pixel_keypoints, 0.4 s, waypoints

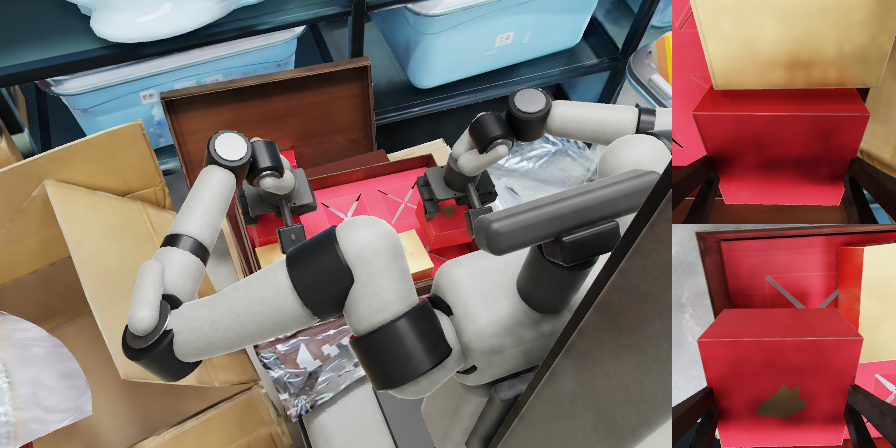R 194 -22 1215, -7 57 82, -96 18 -21, 74. L -105 -15 1211, -12 43 89, -95 21 -23, 75. Camera 1082, 0 -55 -84

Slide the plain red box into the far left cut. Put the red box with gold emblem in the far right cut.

R630396482638459483590472484 L454425508425483508474467507
